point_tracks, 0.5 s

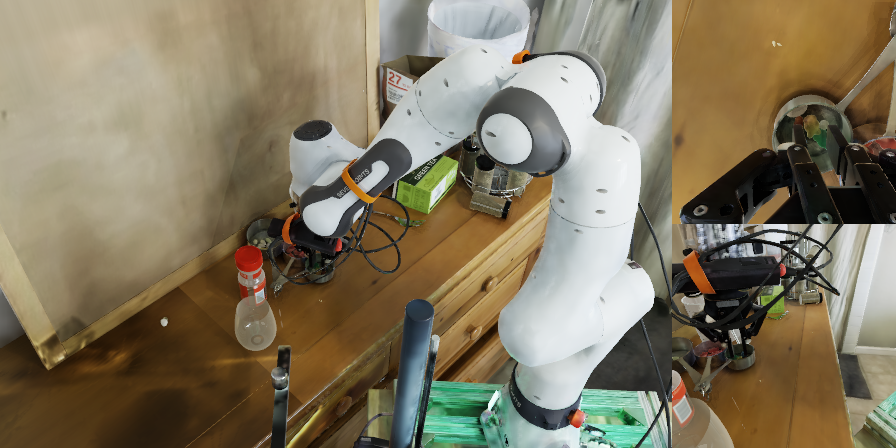R -36 80 1418, 0 71 71, -94 -25 25, 23. Camera 1091, 0 -71 -71
0: (317.3, 221.7, 1.334)
1: (328.1, 265.0, 1.413)
2: (309.1, 259.7, 1.424)

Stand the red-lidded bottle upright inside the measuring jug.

0: (317.8, 220.3, 1.330)
1: (328.5, 263.8, 1.410)
2: (309.7, 258.5, 1.420)
